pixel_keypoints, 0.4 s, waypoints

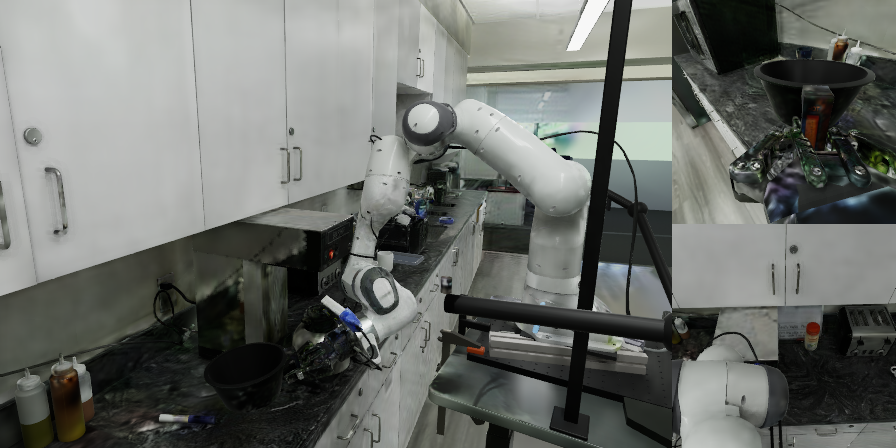R -107 338 990, -86 41 -32, -41 -14 90, 27. Camera 699, 0 -98 -22

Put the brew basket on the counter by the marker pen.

R483737499438779505435771480
